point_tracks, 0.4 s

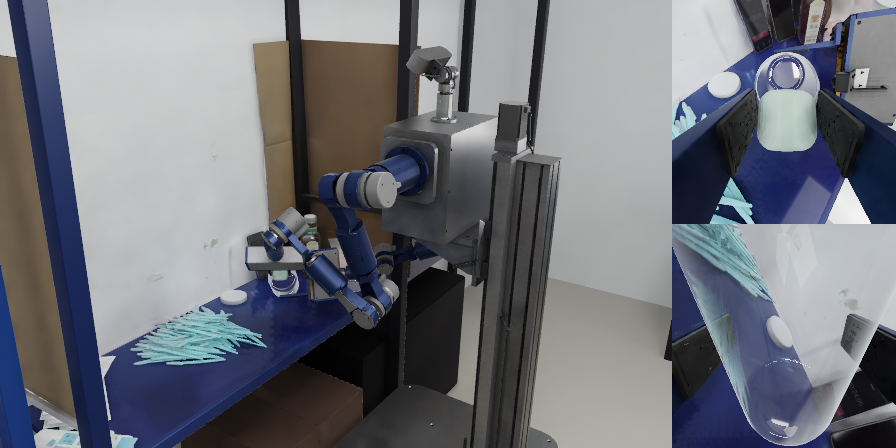R -156 171 1916, -98 14 12, -10 -95 29, 83. L -154 128 1780, -2 30 95, 100 -1 2, 43. Camera 906, 0 -94 -34
0: (323.1, 276.2, 1.902)
1: (284.9, 298.5, 1.901)
2: (282.3, 264.6, 1.931)
10: (277.3, 259.6, 1.666)
11: (291.6, 270.0, 1.781)
12: (268.9, 270.2, 1.780)

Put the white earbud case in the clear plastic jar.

0: (323.1, 276.2, 1.902)
1: (284.4, 291.8, 1.908)
2: (282.8, 271.2, 1.926)
10: (276.8, 260.6, 1.671)
11: (284.6, 270.9, 1.786)
12: (277.4, 271.0, 1.786)
